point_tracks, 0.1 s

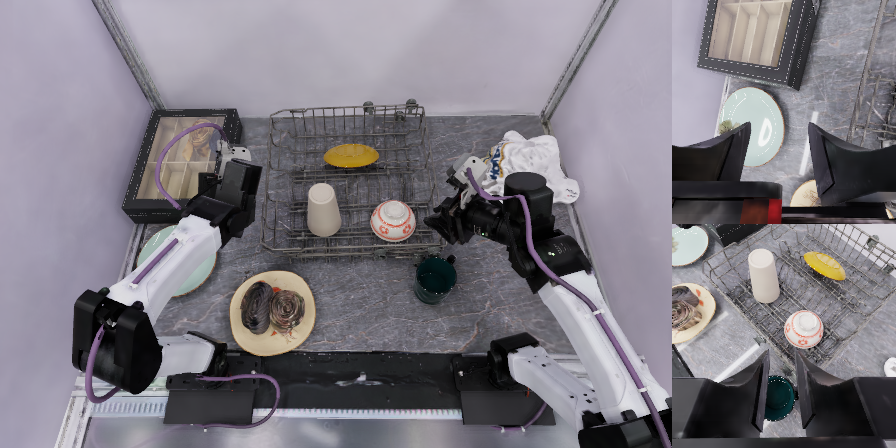R 188 -18 803, -68 -33 66, 67 -65 36, 28. L -253 -39 928, -39 -29 87, 91 0 41, 64. Camera 950, -4 -50 -87
0: (492.2, 235.9, 0.724)
1: (427.1, 222.5, 0.795)
2: (441.5, 206.4, 0.812)
10: (230.9, 222.0, 0.823)
11: (240.4, 206.6, 0.945)
12: (201.7, 206.0, 0.911)

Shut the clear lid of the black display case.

0: (492.2, 235.9, 0.724)
1: (426.9, 222.6, 0.795)
2: (441.6, 206.2, 0.812)
10: (233.4, 214.2, 0.813)
11: (243.3, 193.2, 0.930)
12: (204.3, 195.0, 0.899)
